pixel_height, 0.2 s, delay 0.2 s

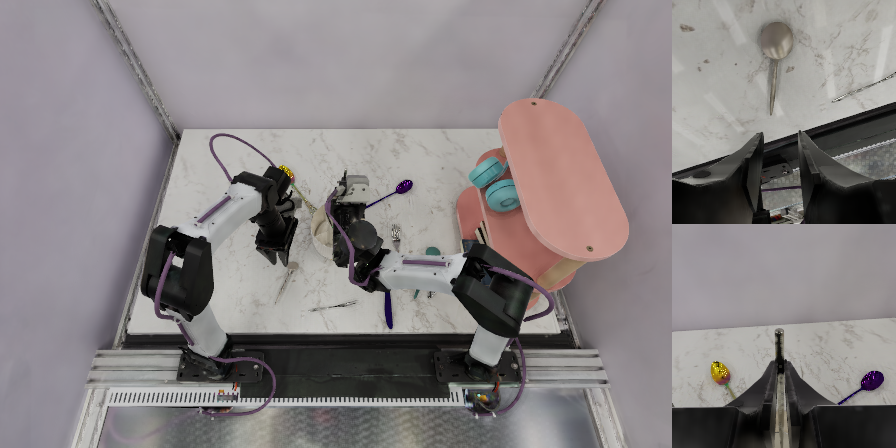R 16 681 501, 1 -16 99, 100 7 0, 6. L -147 858 390, 18 98 -9, 95 -20 -25, 27. Camera 956, -1 87 50, 100 1 0

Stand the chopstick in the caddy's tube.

R343202204499499493494 L280259098500500500501
